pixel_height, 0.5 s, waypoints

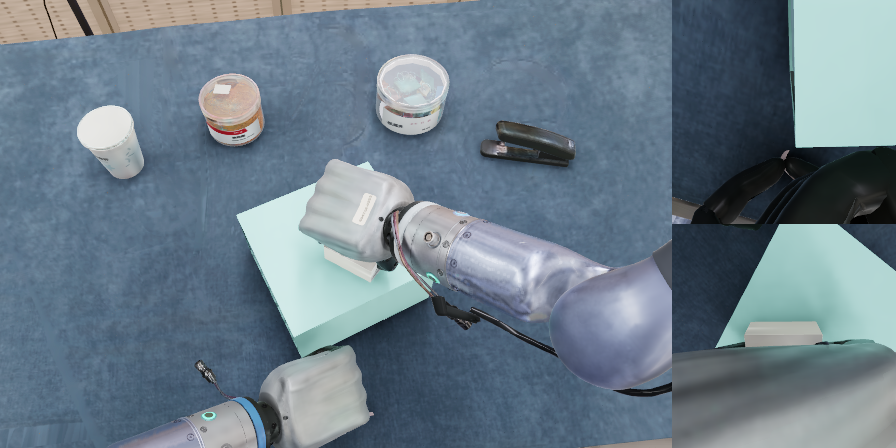R 10 517 263, 1 100 0, -85 1 52, 53, tips -13 86 127, -25 129 146, -31 82 98, -43 82 79, -60 84 69. L -33 630 116, 0 100 1, 91 0 42, 0, tips -3 91 110, 16 100 146, 20 80 97, 33 81 78, 48 86 68. Camera 633, -2 87 49, 100 2 0

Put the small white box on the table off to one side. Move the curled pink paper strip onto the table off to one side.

R357241132500500500492 L320407018500500500499i500500500
